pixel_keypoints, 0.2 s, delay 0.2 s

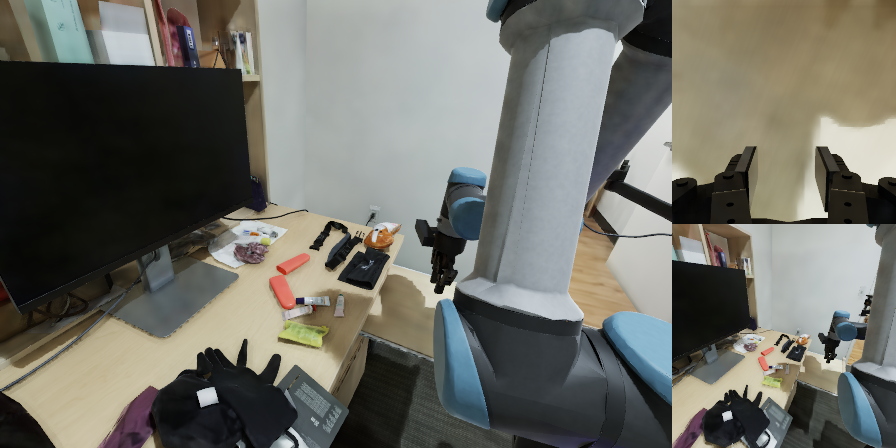R 265 152 810, -8 88 46, 4 -46 89, 35. Camera 533, 6 -89 -46

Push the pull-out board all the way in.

R677575476658635500658627461
